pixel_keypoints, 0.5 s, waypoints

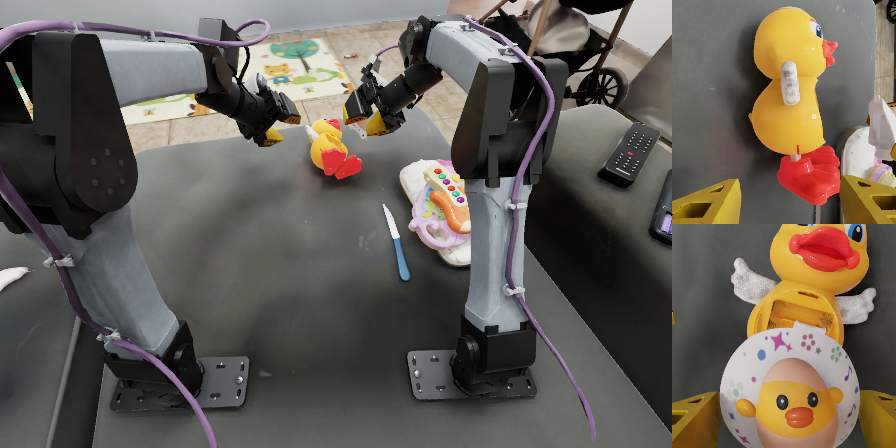R 50 -223 646, -70 36 61, 68 7 73, 66. L -106 -206 615, 55 7 83, 74 -50 -45, 46. Camera 529, 3 -57 -82

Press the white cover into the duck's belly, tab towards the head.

R567304508511347511532363502 L415311534465335539448364525
